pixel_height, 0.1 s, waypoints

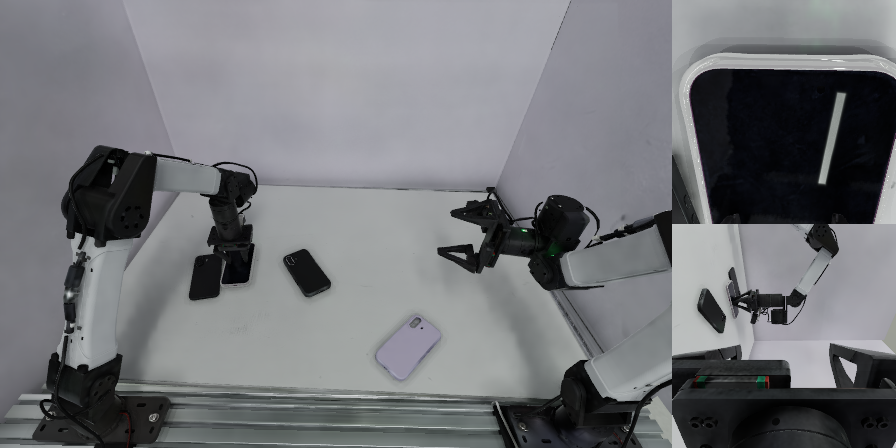R 237 427 474, -99 0 17, 0 -100 2, 99. L -253 627 592, 0 100 0, 100 0 8, 41. Camera 652, 1 65 76, 100 -2 0

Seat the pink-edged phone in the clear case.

R451234225500500499499 L233245074499501500513
